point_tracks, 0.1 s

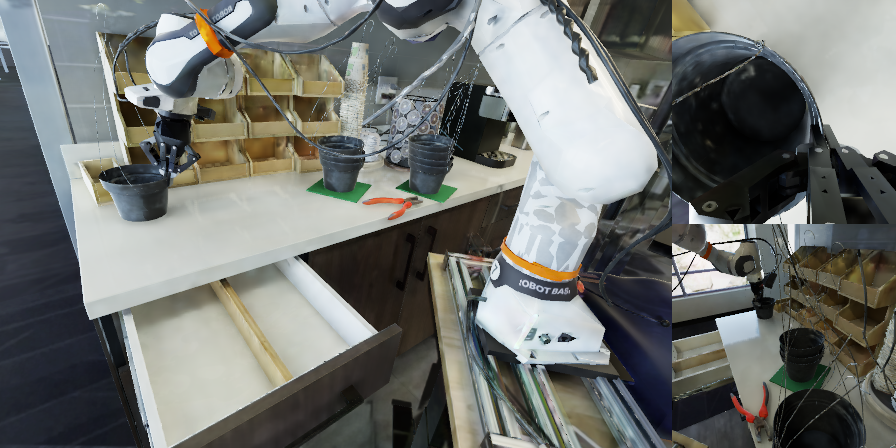R -397 -104 768, -30 85 43, 95 26 15, 3. Camera 396, 9 -88 -47
0: (172.8, 131.0, 0.716)
1: (163.7, 178.9, 0.766)
2: (173.6, 181.6, 0.770)

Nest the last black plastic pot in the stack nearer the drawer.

0: (172.7, 132.2, 0.717)
1: (164.5, 180.1, 0.769)
2: (173.2, 182.5, 0.772)
